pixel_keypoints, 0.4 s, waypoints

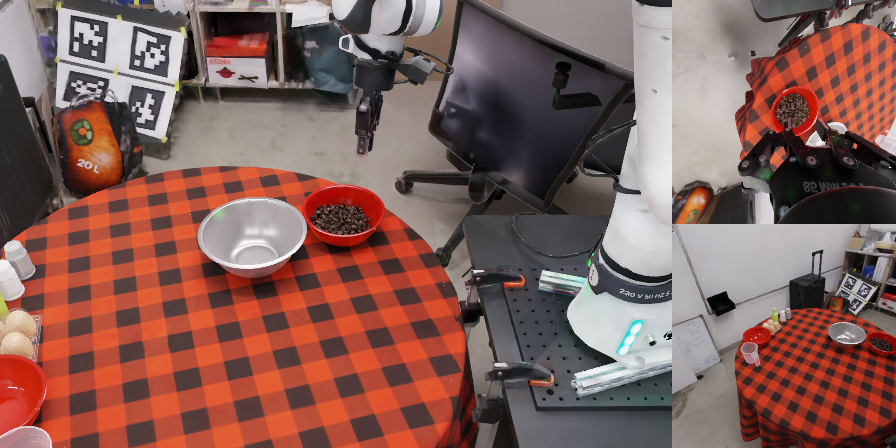R 53 -142 1273, -11 92 37, -25 33 -91, 46. Camera 889, 0 -76 -65

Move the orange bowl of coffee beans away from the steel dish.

R530307565527393558519402555
